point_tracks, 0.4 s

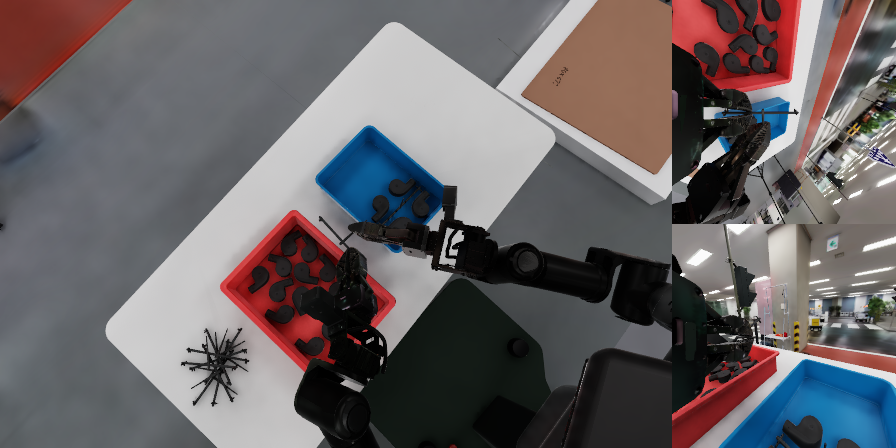R 39 11 930, -93 -17 33, 27 29 92, 4. L 34 64 933, -1 -69 72, 75 -48 -45, 5. Camera 1098, -2 -23 -97
0: (407.3, 239.3, 0.890)
1: (352.4, 227.6, 0.919)
2: (354.9, 230.6, 0.940)
10: (353.3, 297.5, 0.846)
11: (355.6, 250.5, 0.928)
12: (346.9, 255.5, 0.939)

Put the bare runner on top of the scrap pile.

0: (407.3, 239.7, 0.890)
1: (350.1, 225.5, 0.901)
2: (356.9, 233.5, 0.959)
10: (353.5, 297.4, 0.846)
11: (355.1, 250.8, 0.928)
12: (348.1, 254.9, 0.937)
